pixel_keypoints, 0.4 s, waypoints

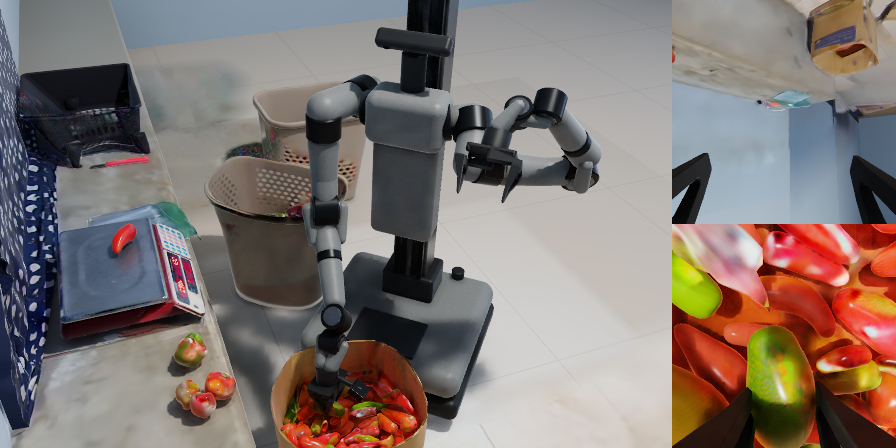R -18 465 1813, 3 86 50, -48 45 -75, 35. L 295 -64 1438, -31 92 -22, 91 22 -35, 89. Base. Camera 1594, 0 -83 -56

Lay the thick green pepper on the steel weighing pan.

R491718499498761498489779501 B500500500
